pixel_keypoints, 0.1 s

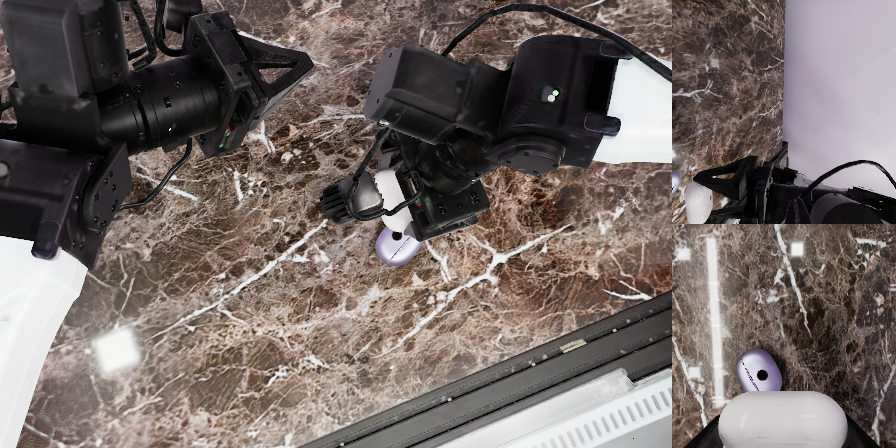R 68 -28 646, -33 28 90, -35 -92 16, 68. L -32 -130 508, 79 -36 50, 36 -39 -85, 0. Camera 757, 0 -19 -98

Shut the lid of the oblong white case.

R607433519591512534570455524 L327321500465252500458274500
